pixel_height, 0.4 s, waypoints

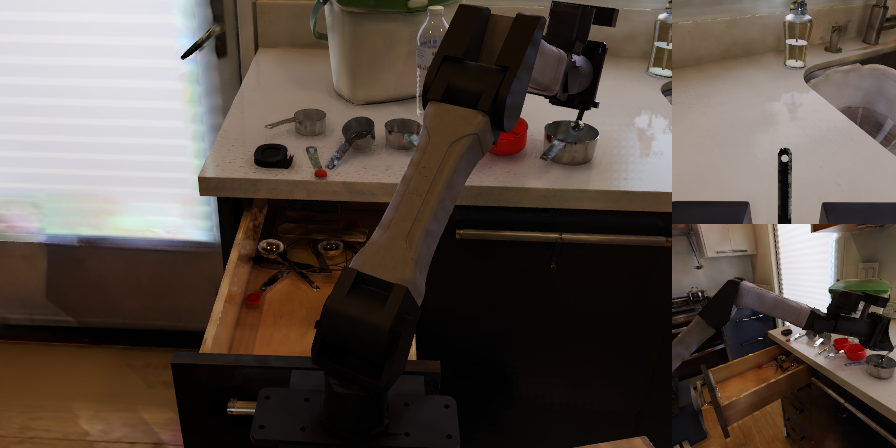R 393 461 1139, 53 29 80, 84 -3 -55, 7. Camera 553, 0 52 86, 100 0 0

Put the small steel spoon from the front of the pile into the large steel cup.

R579120060497500501497
